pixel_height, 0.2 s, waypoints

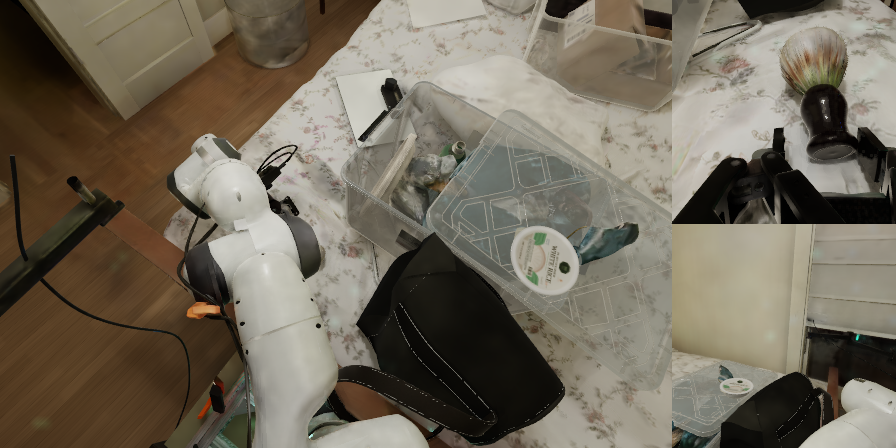R -113 950 397, 68 43 -59, -66 0 -75, 56. Camera 965, 0 91 42, 100 0 0

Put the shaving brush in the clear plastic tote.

R293238017499499499460
